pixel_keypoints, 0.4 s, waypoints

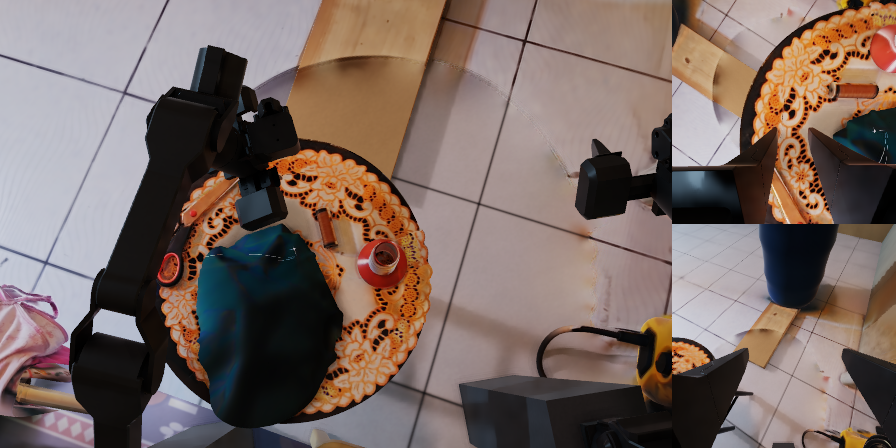R 327 -88 684, -11 -59 80, 99 -15 2, 86. L -90 -79 896, 37 11 92, 27 94 -22, 27. Camera 941, 0 -21 -98

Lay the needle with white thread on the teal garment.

L396389513444436512437395511
